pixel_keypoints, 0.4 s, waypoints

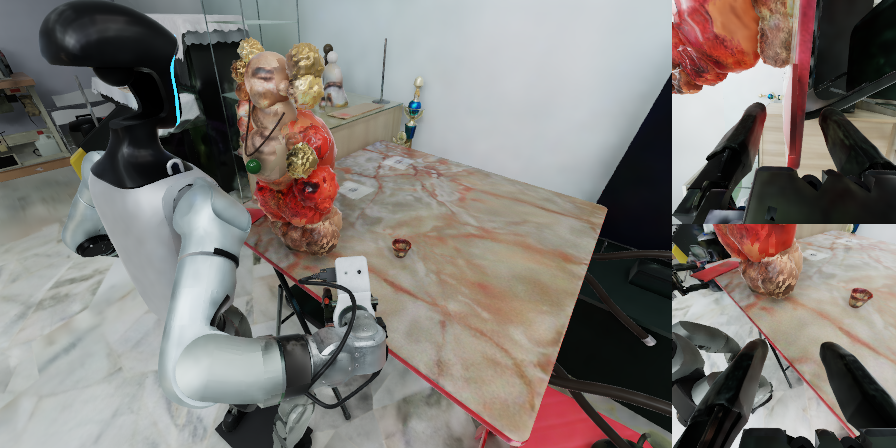R 14 123 556, -13 -19 97, 99 -7 11, 51. L -334 33 867, 89 -25 37, 0 82 57, 50. Camera 854, 0 -82 -58

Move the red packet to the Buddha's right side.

R520650500490603501526597499 L338535500384521483383513516
